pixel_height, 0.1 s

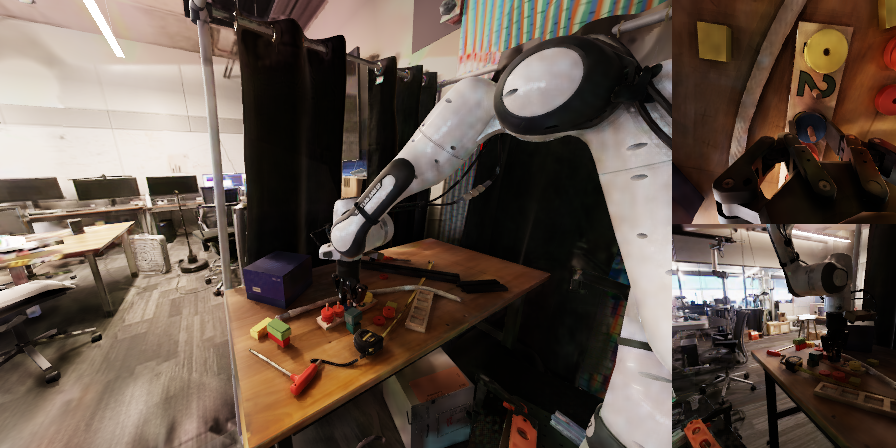R 28 430 637, 0 100 -1, 65 -1 -76, 36. Camera 457, -1 24 97, 100 3 0

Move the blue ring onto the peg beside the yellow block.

R350300049500500500464
